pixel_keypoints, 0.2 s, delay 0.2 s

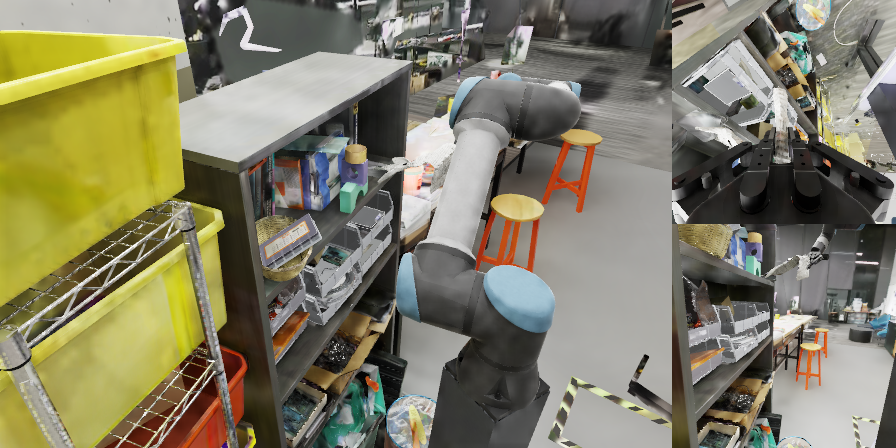R 391 -204 1453, -56 77 30, 46 60 -66, 14. Camera 721, 0 -84 -54

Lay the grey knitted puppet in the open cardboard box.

R664348469637393467640398473
